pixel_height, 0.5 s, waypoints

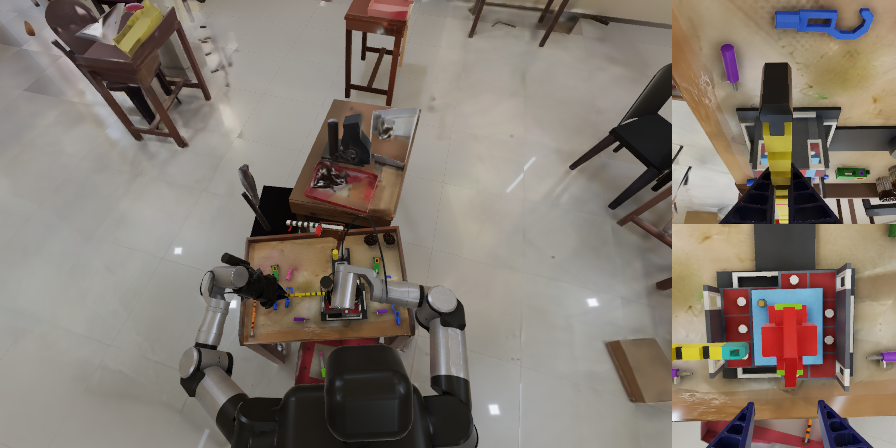R 6 1139 345, -3 97 26, 100 1 5, 41. L -218 1188 363, 48 87 3, -5 0 100, 10. Camera 1338, -2 87 50, 100 2 0

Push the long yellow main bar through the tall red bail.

R344296200501500499499 L286293151500500500490
